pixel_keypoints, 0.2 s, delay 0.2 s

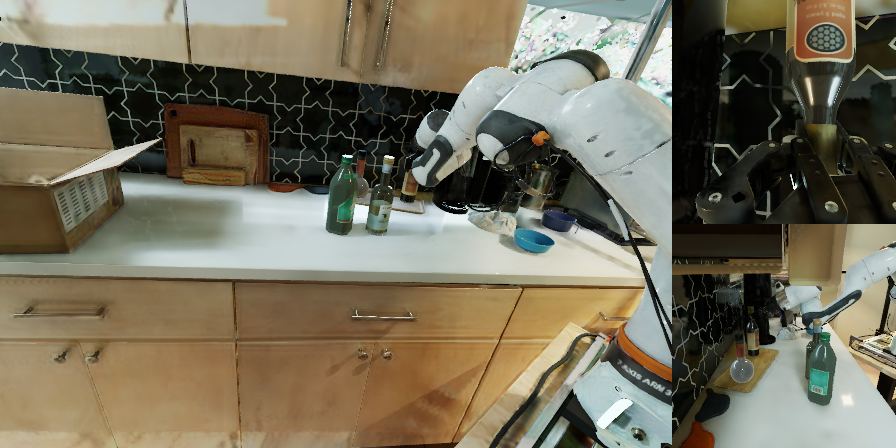R 317 -269 1189, 9 6 99, -98 -16 10, 26. Camera 445, 10 -89 -44

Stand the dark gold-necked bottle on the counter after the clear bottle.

R589371487585387490580386487
